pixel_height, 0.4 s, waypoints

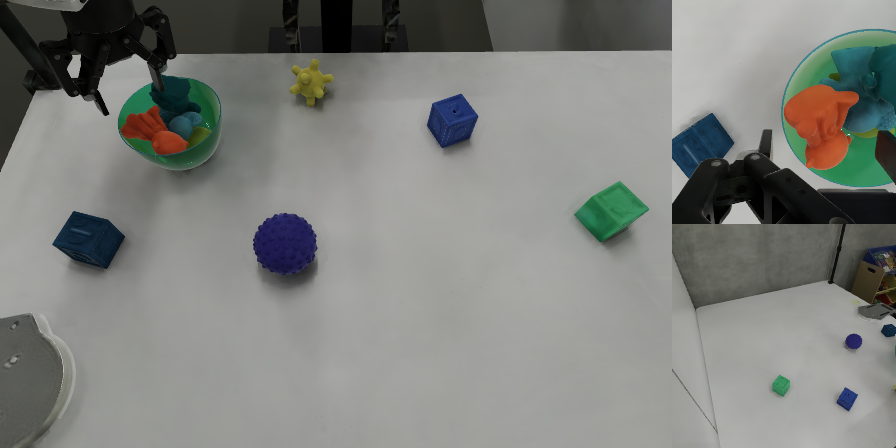R -276 426 416, -11 99 -10, 75 15 65, 75. Camera 567, -1 88 47, 100 1 0

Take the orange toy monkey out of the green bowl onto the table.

R143129084499500501499
